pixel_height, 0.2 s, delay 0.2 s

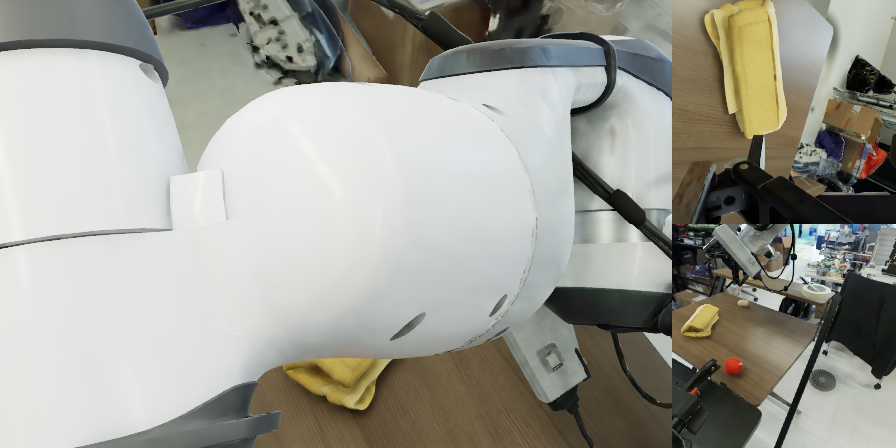R 106 687 599, -52 67 53, -51 -74 44, 90. Camera 894, 0 73 68, 100 0 0

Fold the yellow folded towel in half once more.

R440271199495502501500
